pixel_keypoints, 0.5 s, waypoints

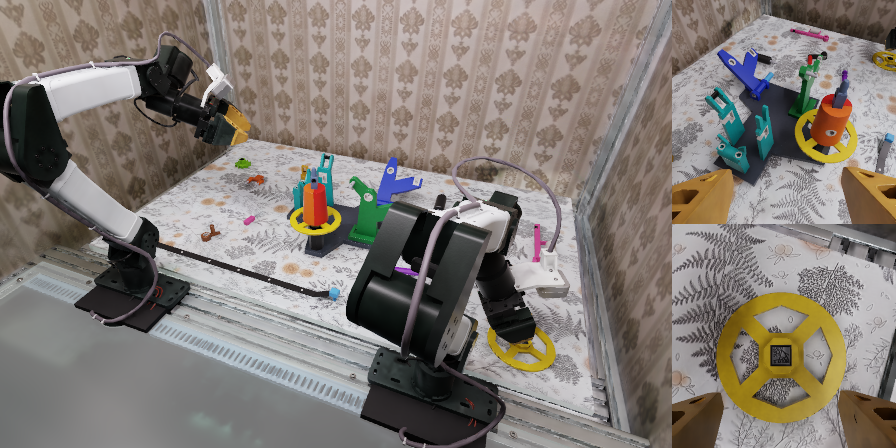R 308 164 685, 52 72 47, -6 57 -82, 64. L -197 -197 841, 90 31 31, 10 54 -83, 60. Camera 598, 0 -82 -58

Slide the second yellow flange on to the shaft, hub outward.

R653577506668622503682673509 L352329500407374497410352503
